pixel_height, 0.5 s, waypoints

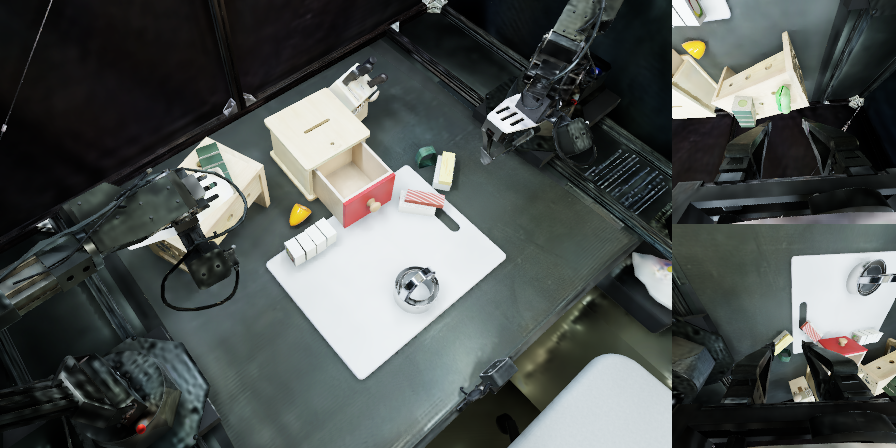R 282 688 550, -17 98 -13, -79 -21 -57, 38. L -240 626 399, -30 85 43, -82 0 -57, 47. Camera 833, 0 86 51, 100 0 0

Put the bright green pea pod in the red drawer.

R496154145500500500501 L178217147500495500501
